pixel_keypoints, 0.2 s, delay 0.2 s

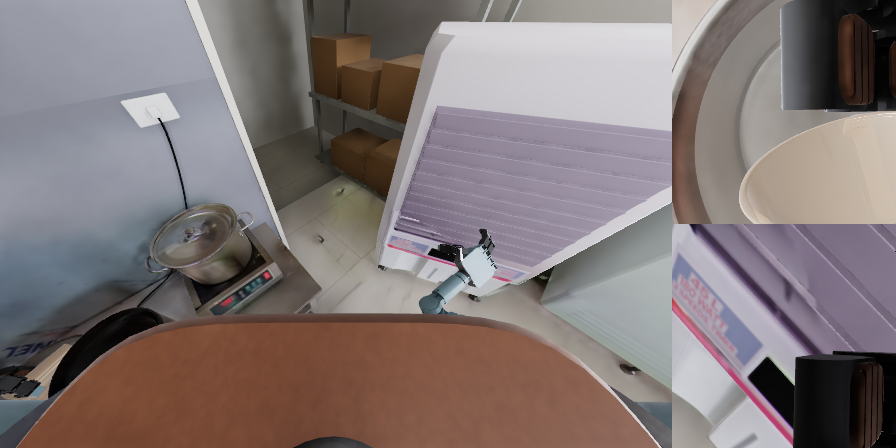R 465 90 726, -19 -6 98, -97 13 -18, 144, tips -79 -43 124, -125 -203 92, -101 -217 86, -14 -81 62, 5 -92 53. L -861 470 536, 52 59 61, -85 26 47, 82, tips -69 64 113, -94 165 114, -66 168 113, -12 82 61, 8 92 54. Base. Camera 929, -1 -64 -77

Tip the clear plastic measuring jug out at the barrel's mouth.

R649545500638530501600540499i500500500m500500500 L156742578219744546221747590t499500500i500500500m500500500r500500500l500500500 B500500500
